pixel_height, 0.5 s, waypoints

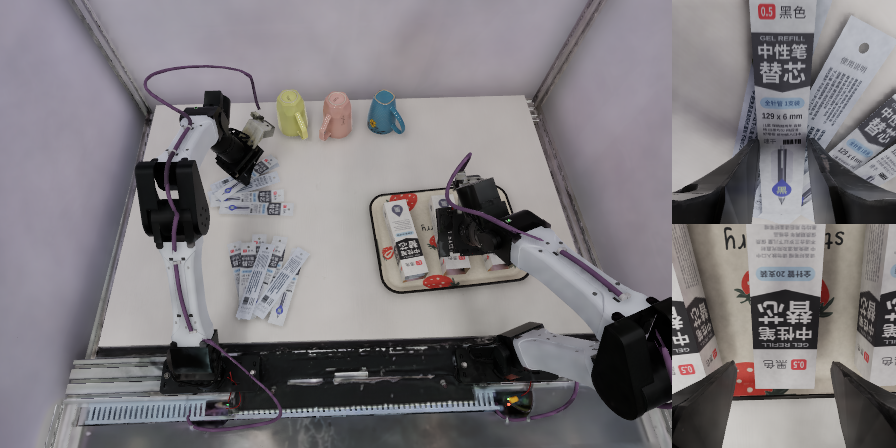R 260 820 367, -3 88 48, 100 -1 8, 72. L -256 884 598, 26 94 21, 71 -5 -70, 34. Camera 907, -1 89 46, 100 1 0

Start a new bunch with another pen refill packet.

R459245086500500500501 L244172069501496500495
